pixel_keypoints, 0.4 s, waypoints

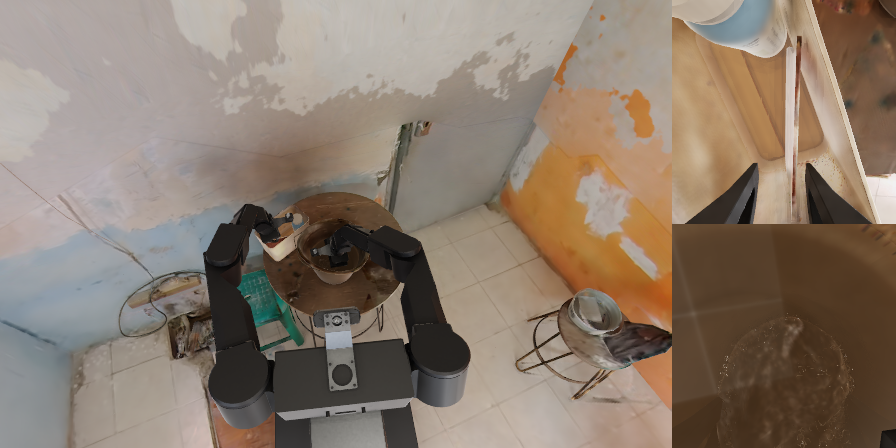R -14 134 1457, -23 45 86, -24 -89 40, 70. L -238 50 1426, 17 41 90, 37 82 -44, 32. Camera 1325, -3 -56 -83

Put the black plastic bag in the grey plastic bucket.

R504533504498560509495543499 L430502505442529506439516503
